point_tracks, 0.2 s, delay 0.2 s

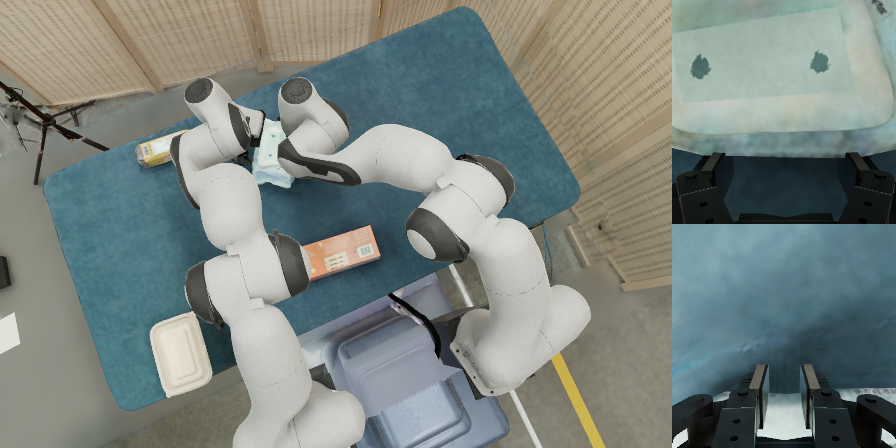R -99 -215 1376, -4 22 97, -15 96 -23, 20. L -233 -209 1372, 20 24 95, -15 96 -22, 61. Camera 1342, 1 -23 -97
0: (299.3, 129.8, 1.259)
1: (301.8, 140.7, 1.381)
2: (299.4, 154.0, 1.372)
10: (235.9, 130.9, 1.258)
11: (250.0, 162.7, 1.363)
12: (255.4, 135.8, 1.381)

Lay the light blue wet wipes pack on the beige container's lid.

0: (292.6, 134.2, 1.234)
1: (294.8, 144.9, 1.355)
2: (292.5, 158.6, 1.346)
10: (234.0, 136.4, 1.237)
11: (249.0, 168.5, 1.341)
12: (254.2, 141.1, 1.360)
